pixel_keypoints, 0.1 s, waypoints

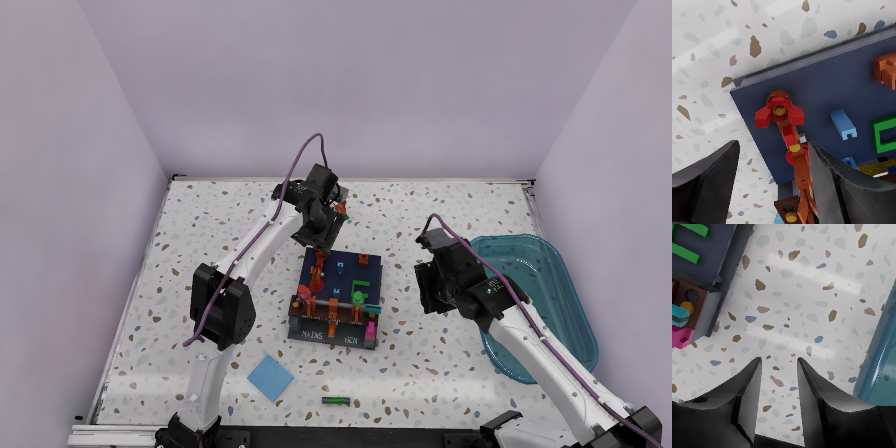R 203 156 881, -17 1 99, 95 -26 16, 28. L -48 54 1018, 16 29 94, 89 36 -26, 57. Camera 996, -1 -56 -83

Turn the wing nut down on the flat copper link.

R619623500583614499605602501 L476513499501530507468520500
